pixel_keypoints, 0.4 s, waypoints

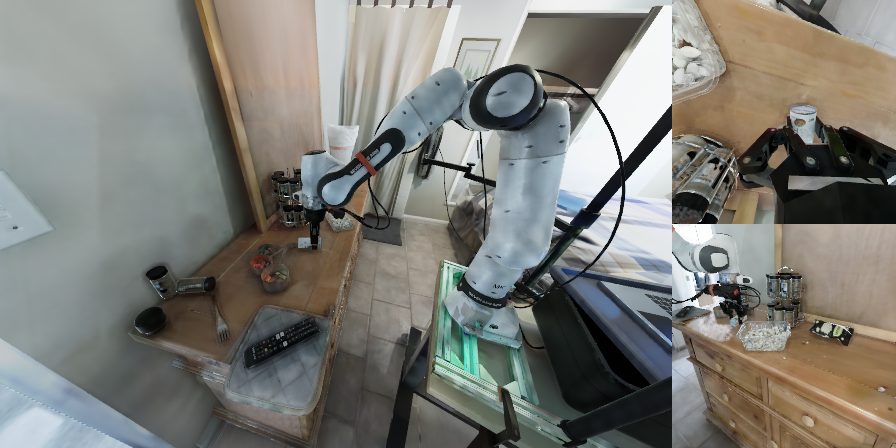R -83 75 772, -5 85 52, 6 53 -85, 41. Camera 801, 4 -84 -54

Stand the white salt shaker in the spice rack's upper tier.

R485481478484519461485524505
